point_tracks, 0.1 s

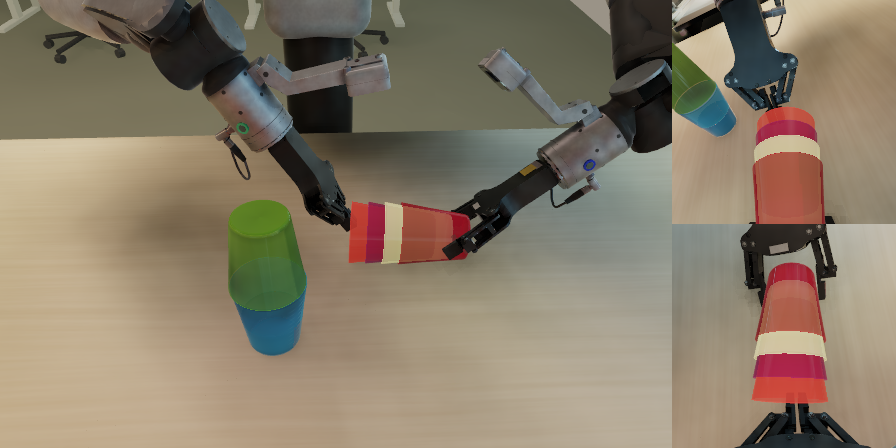R 14 -4 622, 57 68 46, -6 59 -80, 2. L 141 15 632, -78 57 25, 7 -32 95, 63. Camera 437, -1 -79 -61
0: (287.5, 146.4, 0.567)
1: (348.2, 215.6, 0.631)
2: (347.4, 226.4, 0.613)
10: (535.9, 179.0, 0.602)
11: (445.9, 225.8, 0.671)
12: (455.2, 248.6, 0.593)

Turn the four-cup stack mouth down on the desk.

0: (284.6, 146.6, 0.573)
1: (350.8, 214.6, 0.629)
2: (348.5, 225.1, 0.612)
10: (542.7, 166.2, 0.572)
11: (455.6, 226.0, 0.637)
12: (457.5, 238.6, 0.577)
